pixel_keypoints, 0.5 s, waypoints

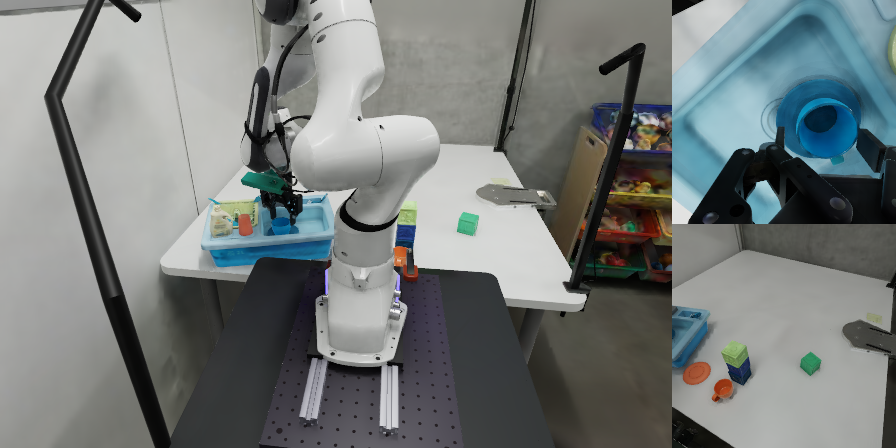R -162 -12 1292, 1 86 51, -86 -25 44, 71. Camera 725, 0 -87 -50

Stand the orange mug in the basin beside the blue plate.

R473419454491481457460471457
